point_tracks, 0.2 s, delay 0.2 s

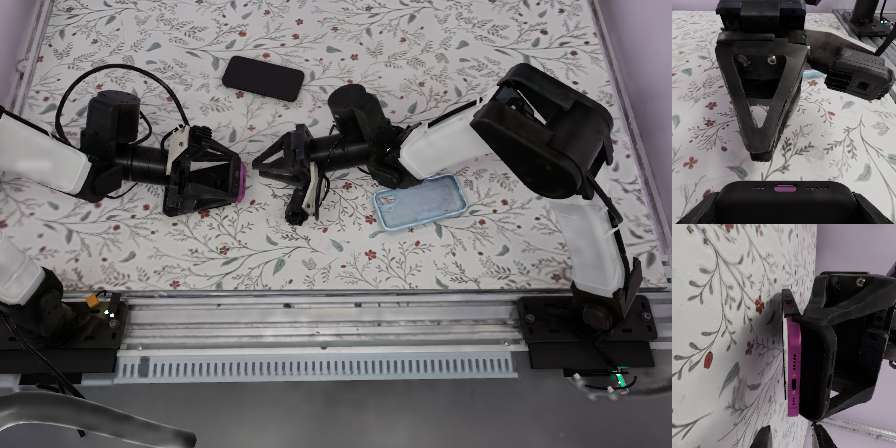R -116 -91 846, -95 16 26, -30 -39 -87, 22. L -169 -75 834, 94 12 31, 3 90 -43, 75. Camera 798, 2 -42 -91
0: (334.6, 152.9, 0.815)
1: (269.0, 173.5, 0.864)
2: (258.1, 161.1, 0.828)
10: (149.6, 165.4, 0.796)
11: (227.6, 203.2, 0.814)
12: (231.0, 151.7, 0.854)

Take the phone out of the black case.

0: (334.6, 152.9, 0.815)
1: (268.9, 173.5, 0.864)
2: (258.2, 161.2, 0.829)
10: (149.3, 165.8, 0.795)
11: (227.8, 199.5, 0.816)
12: (230.4, 155.6, 0.850)
